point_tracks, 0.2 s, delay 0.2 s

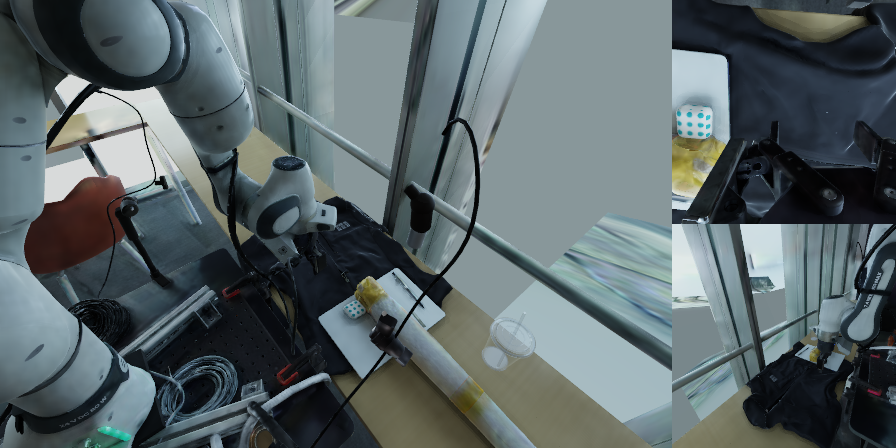R -77 113 884, 5 70 71, -66 -51 55, 74. Camera 804, 0 -72 -69
0: (303.4, 235.4, 0.799)
1: (319.1, 274.1, 0.858)
2: (298.6, 254.8, 0.910)

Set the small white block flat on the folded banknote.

0: (320.0, 247.7, 0.766)
1: (334.4, 287.5, 0.825)
2: (316.5, 264.0, 0.882)
